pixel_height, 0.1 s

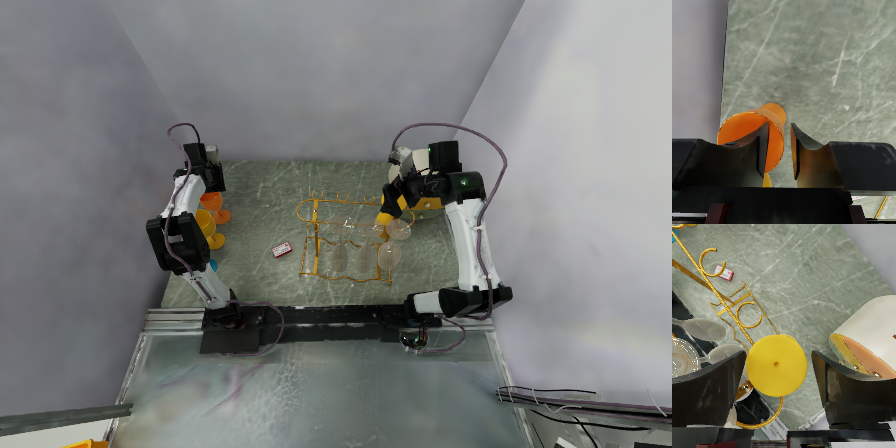R 190 621 470, -59 66 46, 61 0 79, 87. L -415 797 633, -16 76 63, 98 5 19, 27. Camera 961, 3 85 52, 100 -4 0

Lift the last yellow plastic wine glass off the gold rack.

R392199337498500499500 L218188164500500500502
